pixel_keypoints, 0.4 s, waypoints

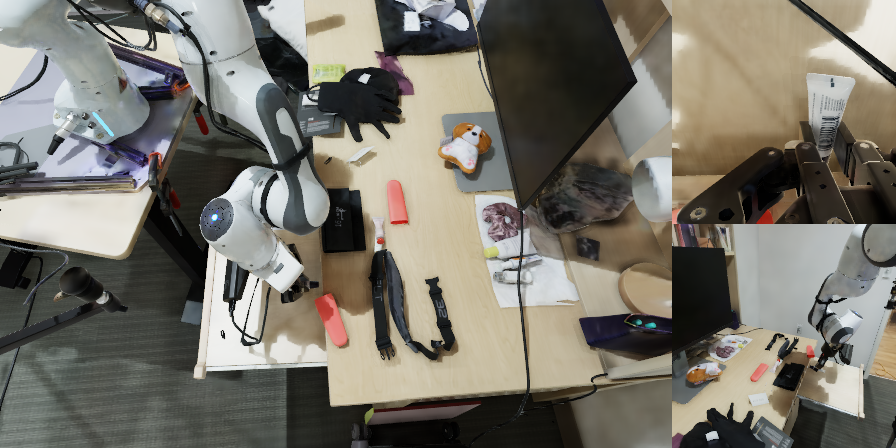R -75 137 982, 34 42 84, -3 -89 46, 19. Camera 919, 0 -45 -89

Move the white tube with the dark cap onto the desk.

R461525395484564412485551404
